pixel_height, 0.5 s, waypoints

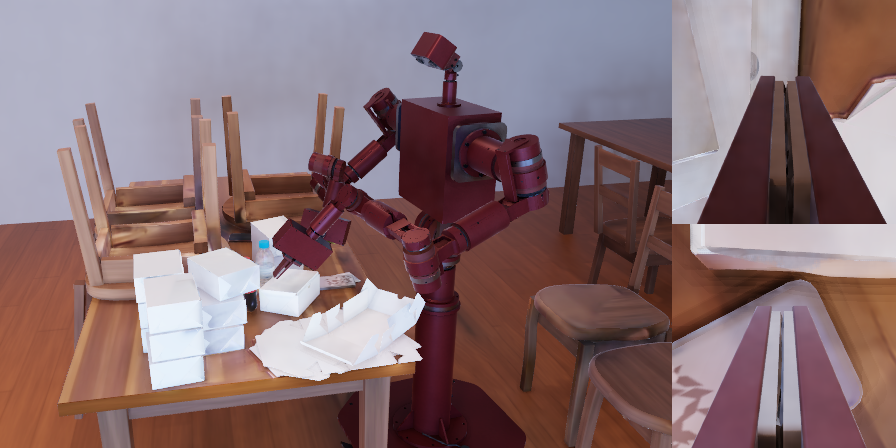R -60 800 1879, -25 95 -19, -93 -18 33, 0. L -154 731 1626, -64 77 2, 74 61 29, 0. Camera 903, 0 34 94, 100 0 0

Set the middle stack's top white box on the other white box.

R316259103 L275270197508470510500
